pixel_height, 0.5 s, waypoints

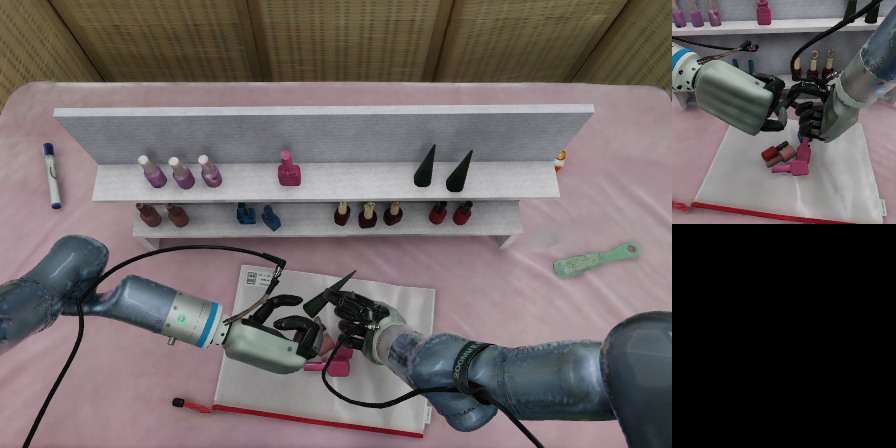R -13 734 172, -61 1 79, 27 94 19, 15, tips -26 97 109, -47 116 132, -43 80 86, -55 81 70, -70 83 57. L -42 718 143, 41 66 63, 67 25 -70, 31, tips 5 93 118, 22 123 140, 25 80 89, 38 82 73, 54 83 61. Camera 857, 0 93 36, 100 0 0

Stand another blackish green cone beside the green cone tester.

R371261159524503449485t500500500 L251324174477479496508t500500500i500500500
